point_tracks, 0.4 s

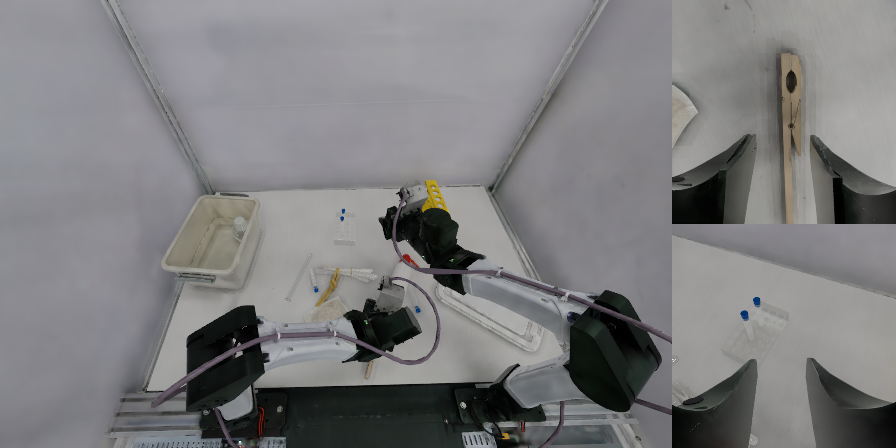R 142 -20 754, -41 -59 70, 91 -34 25, 33. L 114 276 733, 27 1 96, 93 27 -26, 38. Camera 802, -2 -63 -77
0: (414.7, 244.6, 0.671)
1: (379.5, 219.8, 0.747)
2: (396.2, 213.4, 0.761)
10: (372.7, 346.5, 0.617)
11: (389.4, 331.7, 0.726)
12: (368.5, 323.8, 0.740)

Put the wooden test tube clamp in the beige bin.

0: (414.7, 244.6, 0.671)
1: (379.4, 219.9, 0.748)
2: (396.3, 213.4, 0.761)
10: (377.5, 347.8, 0.613)
11: (391.6, 332.7, 0.724)
12: (370.2, 325.4, 0.737)
